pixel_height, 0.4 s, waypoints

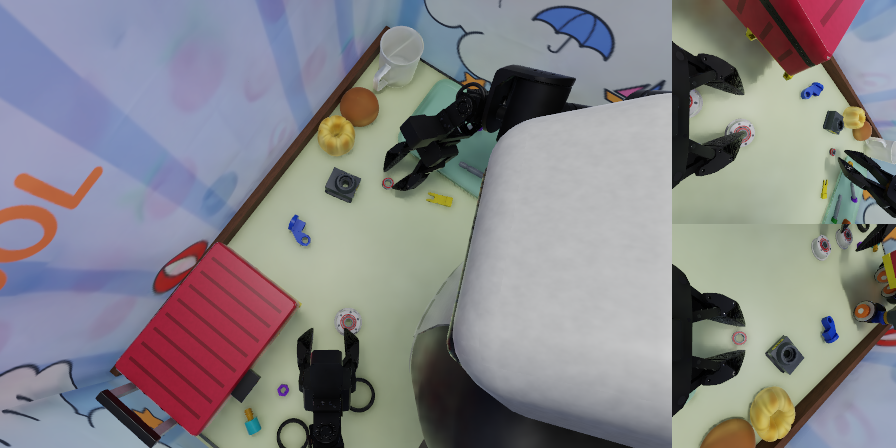R 124 821 278, -49 85 -21, -40 0 92, 38. L -15 807 -53, 0 77 64, 100 0 0, 59. Camera 871, 0 98 21, 100 0 0

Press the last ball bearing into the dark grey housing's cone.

R392177050 L329330067501501500501
